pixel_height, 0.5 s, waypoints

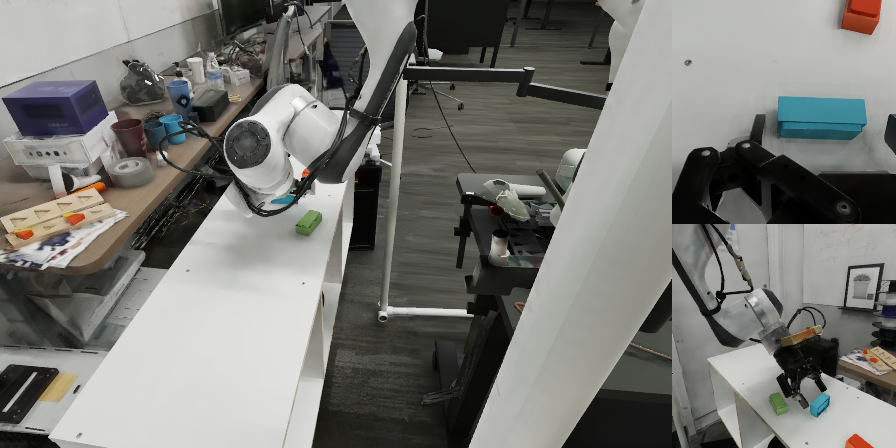R -120 466 733, 1 69 72, 100 -1 0, 88. Camera 497, 0 60 80, 100 0 0

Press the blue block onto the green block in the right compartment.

R285197016523502501501
